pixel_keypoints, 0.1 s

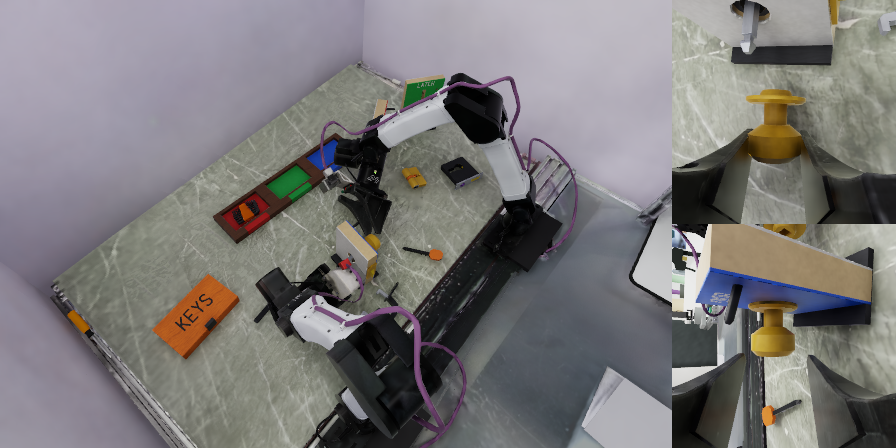R 82 12 1018, -26 93 -25, -36 15 92, 55. L -23 149 968, 43 -26 86, 66 75 -10, 40. Camera 939, 0 -54 -84

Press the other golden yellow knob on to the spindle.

R545440500540504503528511497 L459618491487587497482577490
